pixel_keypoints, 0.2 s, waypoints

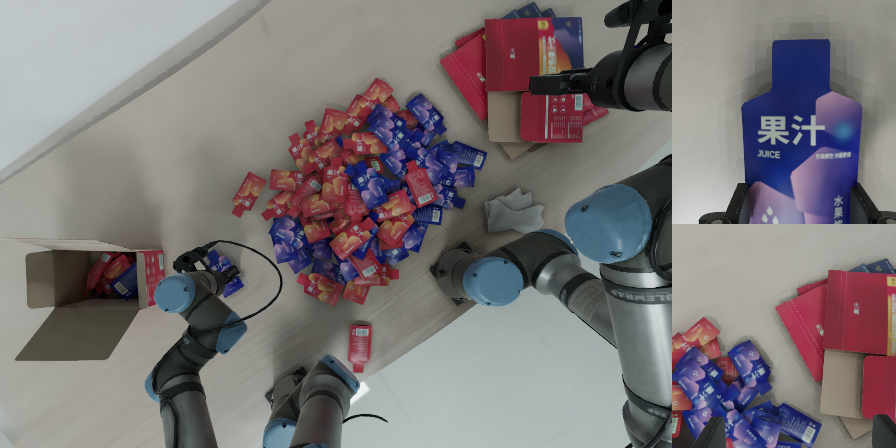R 384 -251 574, -6 -40 91, 99 -13 1, 88. L -319 161 960, 1 6 100, 85 -53 3, 62. Camera 999, 0 -5 -100

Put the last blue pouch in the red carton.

R776285500687291500750279500 L375590494397576494384588495
